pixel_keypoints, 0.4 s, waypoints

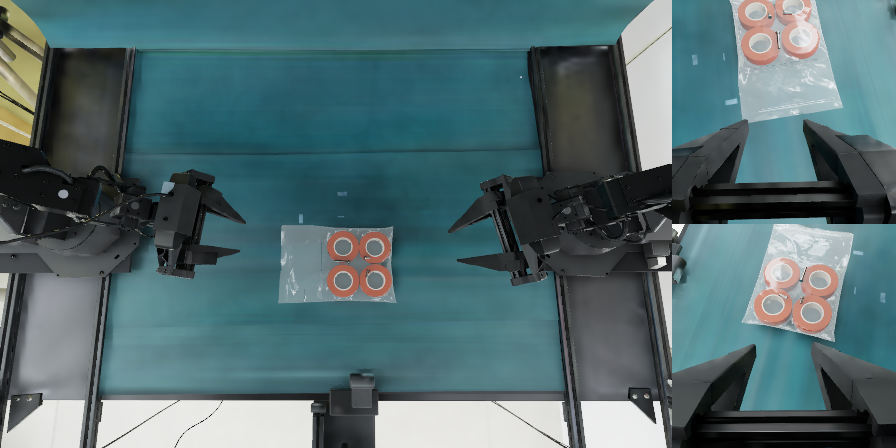R 189 31 615, -74 30 60, -23 -95 19, 41. L -156 18 630, 74 24 63, -14 97 -20, 41. Camera 781, 0 -20 -98

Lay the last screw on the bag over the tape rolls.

R701497512625559515615507513 L323488500397546500404489500
